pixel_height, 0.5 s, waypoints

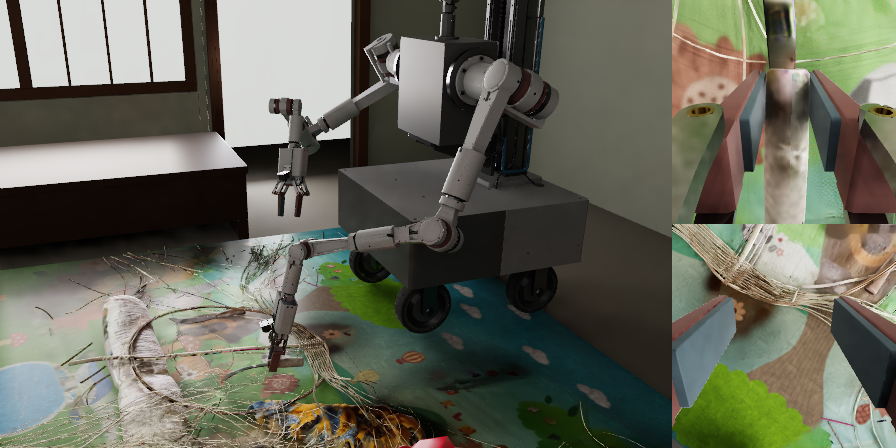R -138 624 1798, -8 92 -38, -84 15 53, 54. L -166 928 1474, -22 97 -6, -24 0 97, 22. Camera 960, 0 34 94, 100 0 0

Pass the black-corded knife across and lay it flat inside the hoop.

R289213337501500500501 L272365029502500494478
